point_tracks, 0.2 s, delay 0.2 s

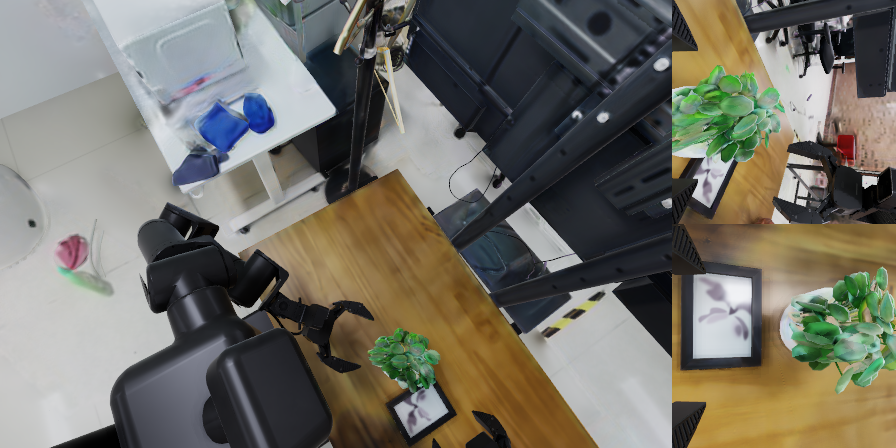R 276 478 789, -21 -4 98, 87 -47 17, 108. L 88 298 821, 89 39 24, -31 90 -32, 108. Camera 1012, 0 -34 -94
0: (484.2, 462.0, 0.672)
1: (429.6, 440.1, 0.778)
2: (472.8, 409.3, 0.800)
10: (328.1, 328.8, 0.792)
11: (364.0, 370.8, 0.800)
12: (378.3, 318.7, 0.841)

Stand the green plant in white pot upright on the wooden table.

0: (484.2, 462.0, 0.672)
1: (429.6, 440.1, 0.779)
2: (472.8, 409.4, 0.800)
10: (323.0, 327.2, 0.788)
11: (359.1, 369.4, 0.797)
12: (373.6, 317.2, 0.837)
